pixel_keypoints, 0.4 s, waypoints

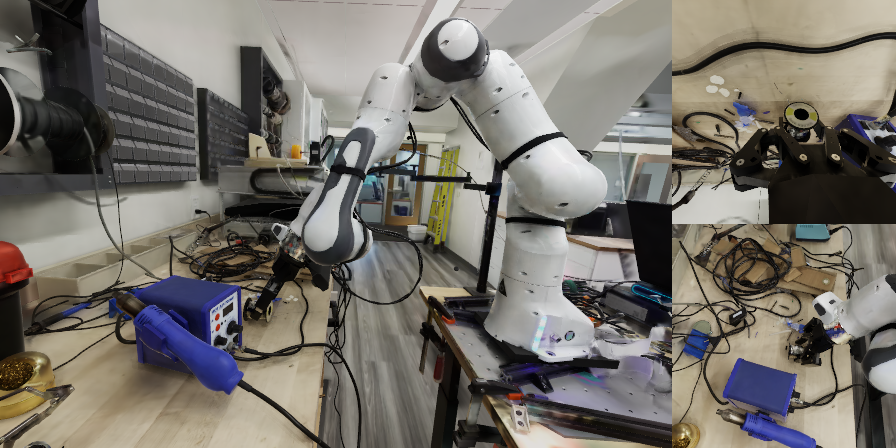R -184 205 645, -53 83 16, -4 17 -98, 56. Camera 361, 5 -98 -19

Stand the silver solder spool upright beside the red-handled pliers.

R447570502424626461421632548
